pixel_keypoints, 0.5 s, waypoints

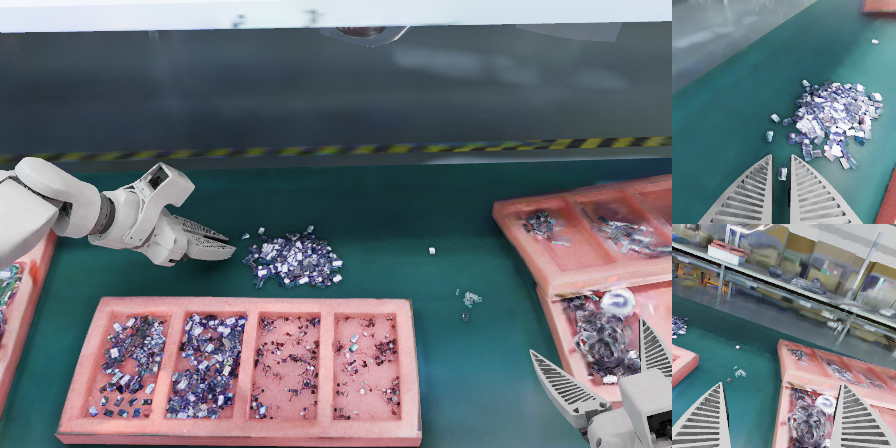R 303 144 708, -2 -45 89, 94 -32 -14, 119. L -188 38 991, 52 21 83, 60 59 -53, 17. Camera 796, -1 -66 -75

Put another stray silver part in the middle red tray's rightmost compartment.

L335520508396552506383530508
